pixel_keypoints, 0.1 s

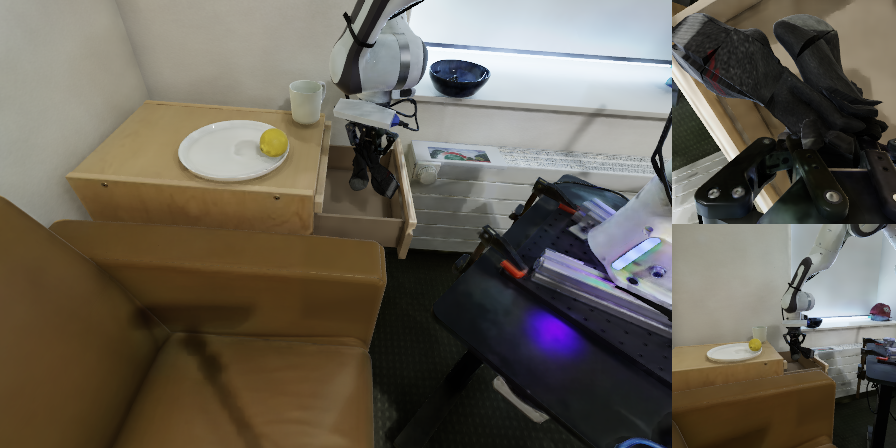R 85 -171 867, -4 72 69, -87 -36 34, 36. Camera 662, 6 -71 -70

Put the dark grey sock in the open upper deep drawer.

R531365556528426559522422544
